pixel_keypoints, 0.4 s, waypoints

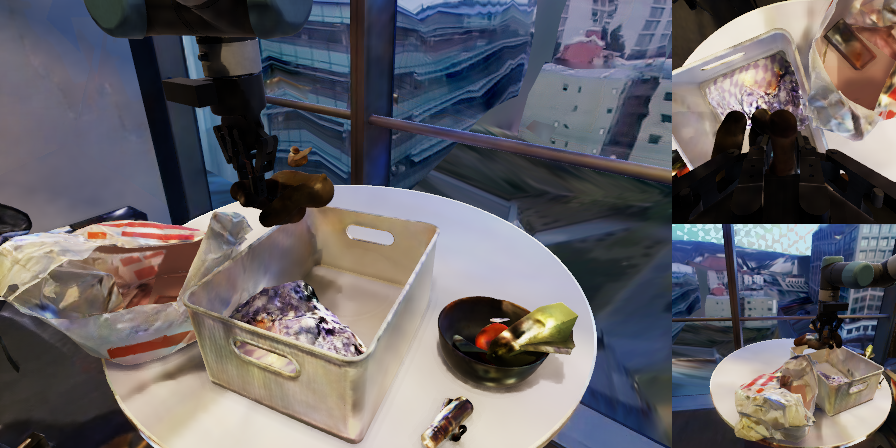R -124 -60 614, 7 88 47, -69 -30 66, 23. Camera 534, -2 -88 -47

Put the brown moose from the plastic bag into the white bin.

R498394443502494520490488483
